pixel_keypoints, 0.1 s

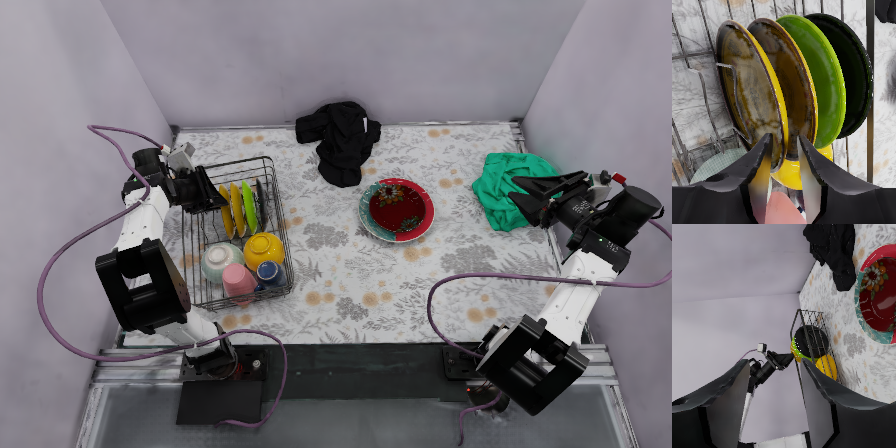R 369 -75 790, -45 -66 60, 16 61 78, 42. L -292 -56 982, 40 -15 90, 85 -30 -43, 21. Camera 960, -3 -51 -86

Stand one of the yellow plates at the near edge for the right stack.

R729504500685427497678461503 L351475504391463506381470502
